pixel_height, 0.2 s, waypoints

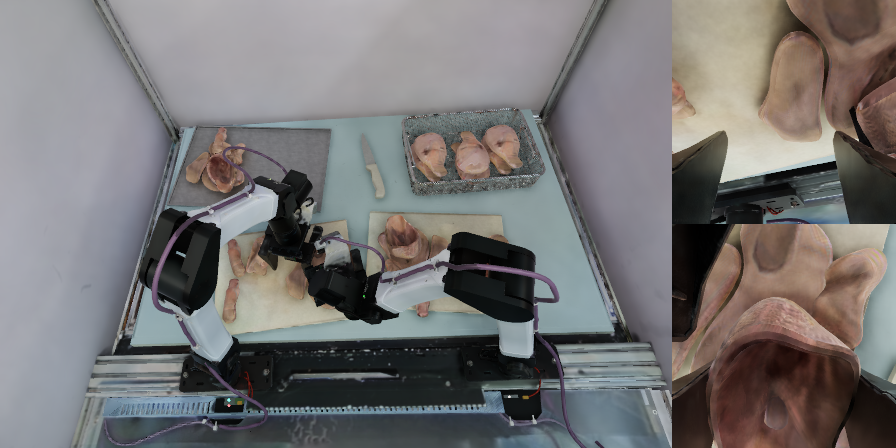R -62 904 409, -33 57 75, 92 2 38, 76. L -160 877 429, 6 100 -2, 96 -6 -28, 76. Camera 931, -5 85 53, 100 6 0

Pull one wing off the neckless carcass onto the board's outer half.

R343282010497501487478 L296269043500503498501
